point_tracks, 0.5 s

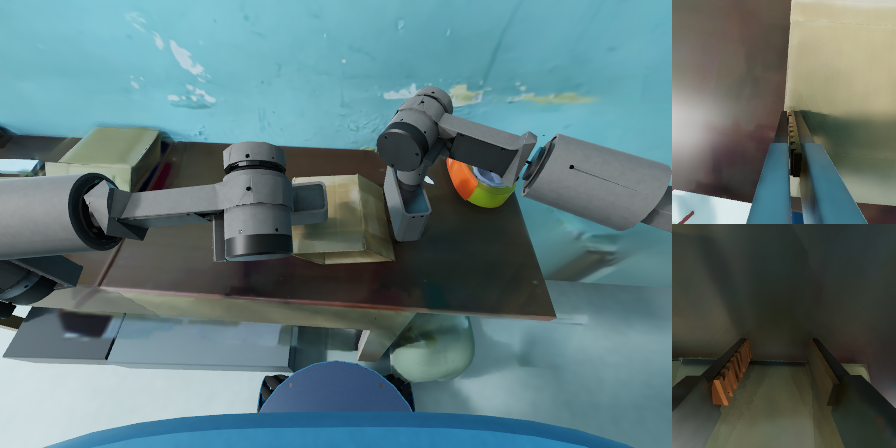R 128 11 624, 2 55 84, 9 83 -55, 44. L -85 -7 566, -3 18 98, 99 -11 5, 0. Base. Head 0 57. Camera 545, 0 -54 -84
0: (405.7, 193.5, 0.524)
1: (392.8, 216.9, 0.642)
2: (398.8, 241.8, 0.607)
10: (282.6, 205.6, 0.448)
11: (297.2, 219.9, 0.566)
12: (286.9, 221.0, 0.565)
base: (0.000, 0.000, 0.000)
head: (0.001, 0.998)

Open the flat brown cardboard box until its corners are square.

0: (409.3, 195.6, 0.523)
1: (388.2, 219.3, 0.639)
2: (394.7, 244.2, 0.604)
10: (295.0, 205.5, 0.443)
11: (307.6, 219.0, 0.562)
12: (297.3, 220.2, 0.561)
